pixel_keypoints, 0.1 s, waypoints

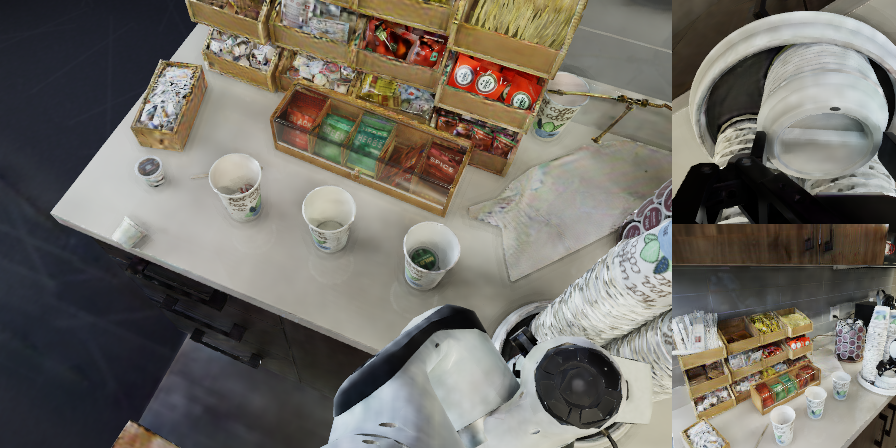R 309 220 746, 32 25 91, -55 -74 40, 82. Camera 848, 0 -47 -88

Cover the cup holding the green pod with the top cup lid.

R717726445729754463696696444
